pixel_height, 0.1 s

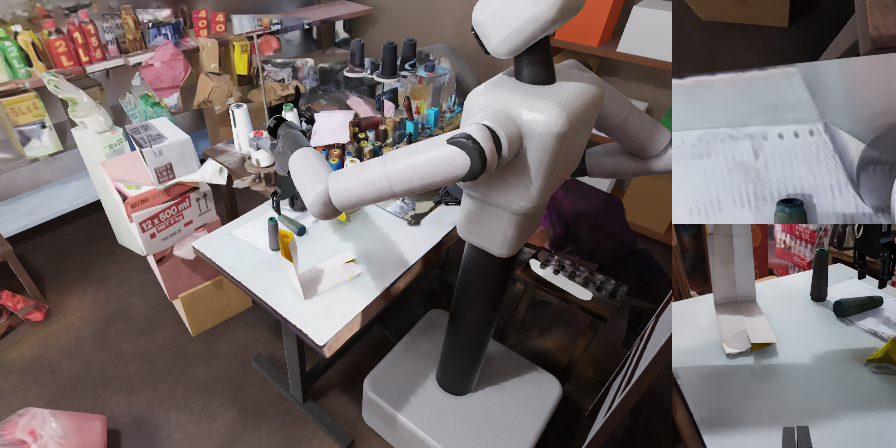R 277 732 1004, -94 24 -26, -26 0 96, 0. L -158 787 1055, -9 99 10, 74 0 67, 45. Camera 861, 0 63 78, 100 1 0

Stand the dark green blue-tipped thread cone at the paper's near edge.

R436201129 L286213050499500499499
